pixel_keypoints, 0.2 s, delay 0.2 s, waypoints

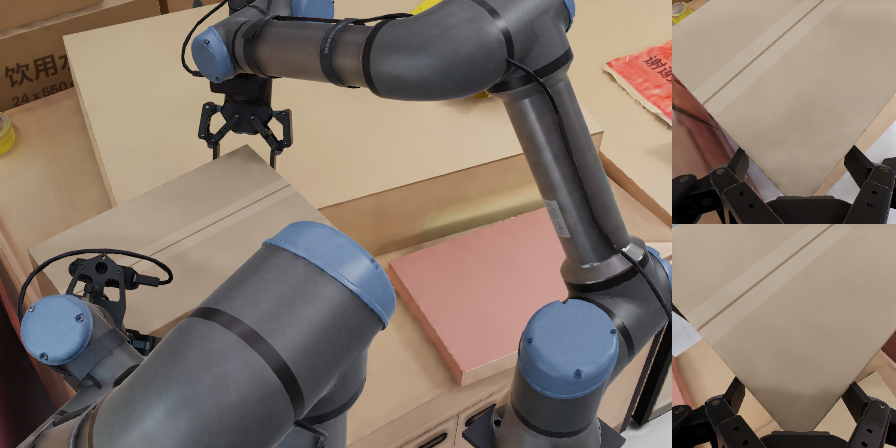R -150 -87 1628, -8 97 24, -99 -10 10, 88. L -302 161 1385, 1 15 99, 99 17 -3, 88. Camera 1311, 0 -70 -71

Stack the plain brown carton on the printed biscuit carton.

R412315501438429500378419500 L265670501324685500249665502
